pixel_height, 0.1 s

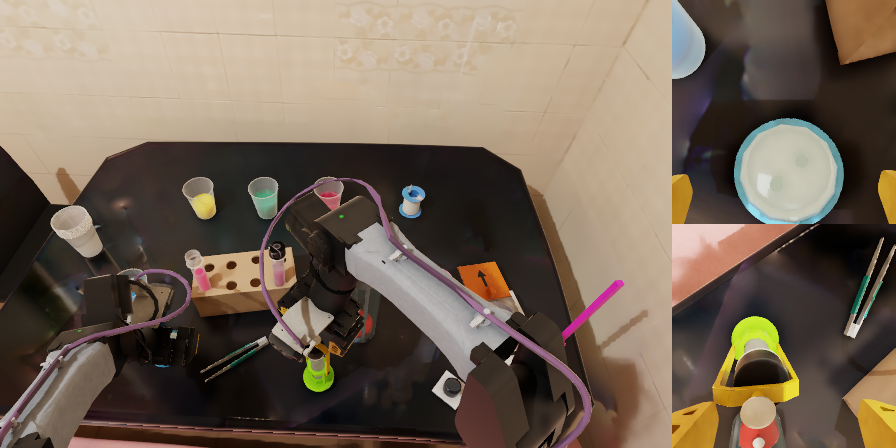R -36 623 300, -28 95 -13, -81 -16 56, 68. L -322 737 339, -1 88 47, 100 5 -8, 93. Camera 788, 0 77 64, 100 0 0

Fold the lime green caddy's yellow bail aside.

R316339166494498495499 L161339051
